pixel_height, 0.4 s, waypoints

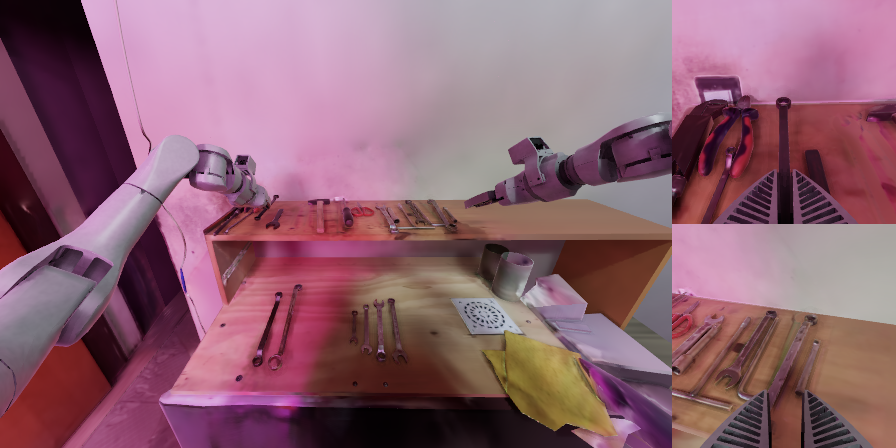R 383 235 650, -21 55 81, 97 1 25, 27. L -245 286 789, 4 55 83, 100 0 -5, 9. Base. Camera 611, 0 41 91, 100 1 0

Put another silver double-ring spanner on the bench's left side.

R474204375500500500501 L265202341500500500491
